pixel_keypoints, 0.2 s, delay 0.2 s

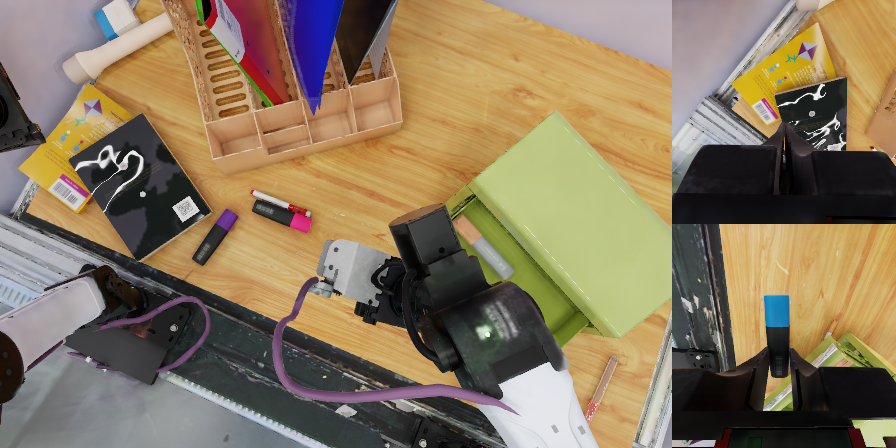R 89 96 585, -32 4 95, 28 -95 13, 27. L -437 -132 625, -16 -25 96, 93 -35 6, 0. Camera 749, 0 -16 -99

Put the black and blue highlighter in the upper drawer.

R739702393671618419683600401 L152372500
